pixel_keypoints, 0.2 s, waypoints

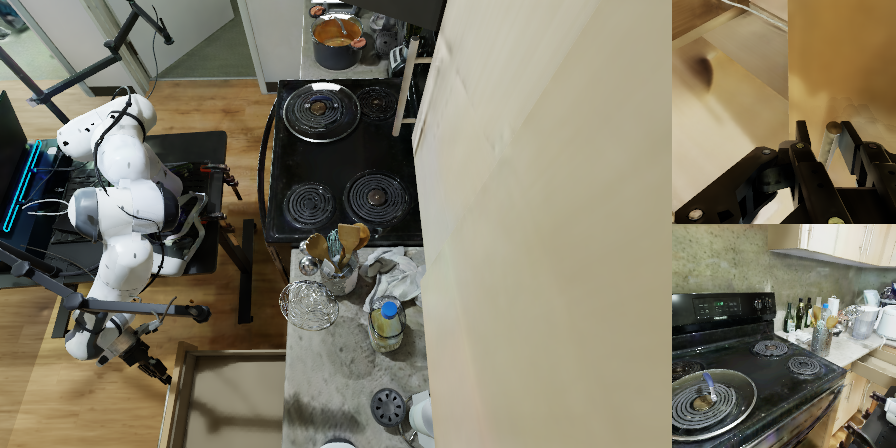R -539 498 1162, 60 75 29, 69 -30 -66, 28. Camera 1117, -1 -44 -90

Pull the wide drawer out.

R302699498329736493333736499
